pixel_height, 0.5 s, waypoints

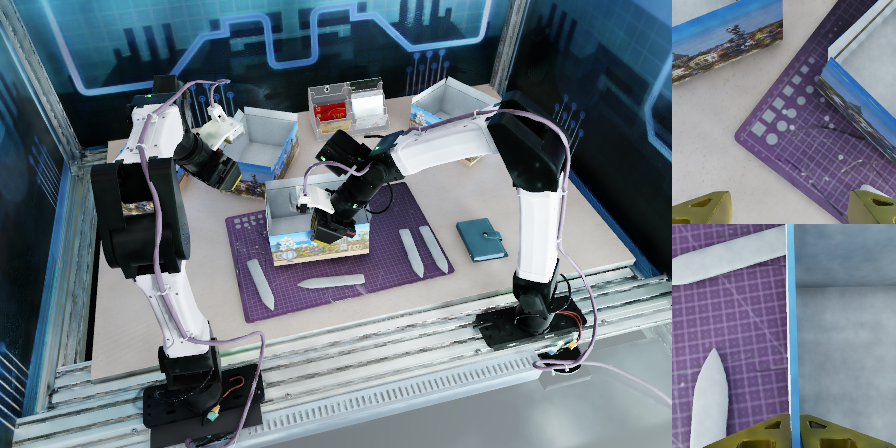R -44 776 690, -57 82 -10, -15 2 99, 2. L -227 677 765, 29 87 41, 81 1 -59, 47. Camera 856, 0 73 68, 100 1 0

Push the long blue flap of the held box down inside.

R314235087501500504498 L222176179500500500499
